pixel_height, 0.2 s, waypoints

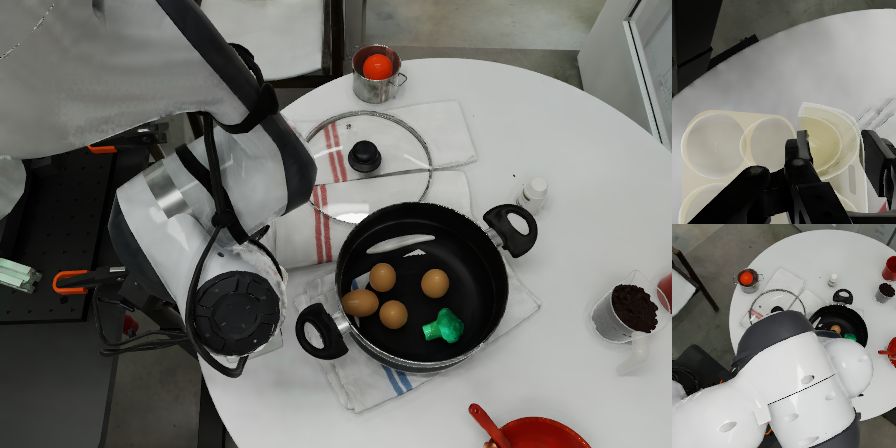R -157 648 285, -23 83 51, 51 -35 79, 35. Camera 765, -2 89 46, 100 2 0

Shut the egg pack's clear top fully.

R230260117502499499531
